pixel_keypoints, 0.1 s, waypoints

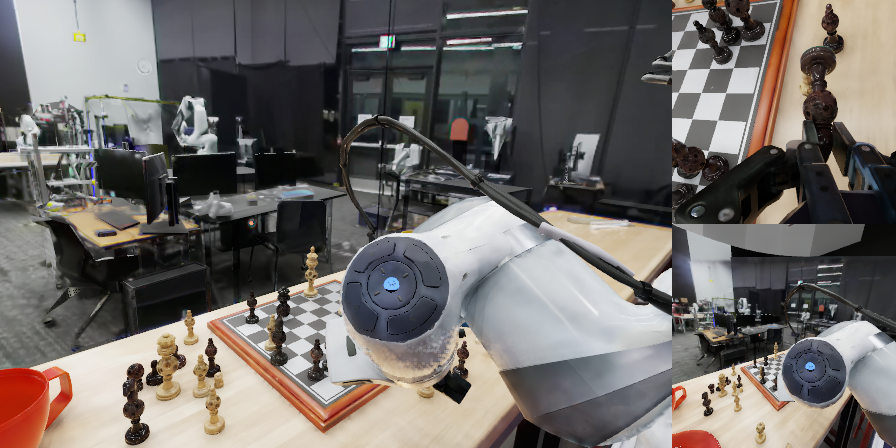R 120 203 518, 26 47 84, 74 46 -49, 14. Camera 419, 4 -97 -25

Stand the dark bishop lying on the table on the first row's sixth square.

R574648567581672542587692554
